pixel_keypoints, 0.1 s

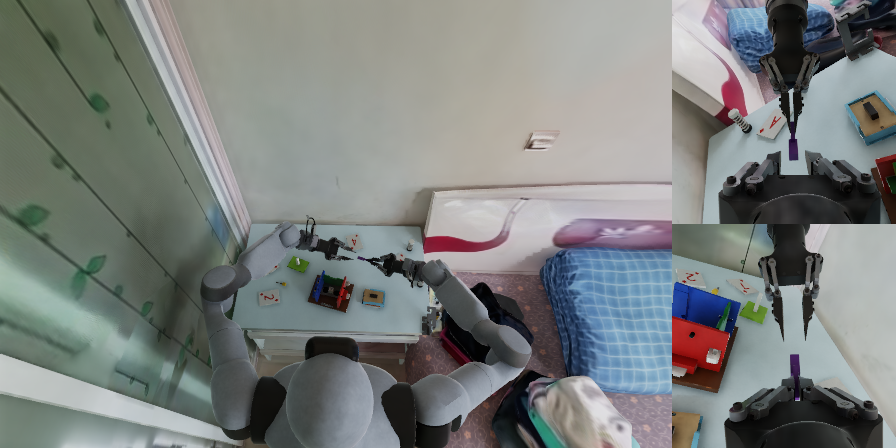R 132 148 1461, -76 -11 64, 28 -95 17, 6. L 69 128 1452, 85 30 43, -27 95 -14, 28. Camera 1396, -2 -56 -83

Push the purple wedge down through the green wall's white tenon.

R557562495531556495532551494 L492535500514557499518537501
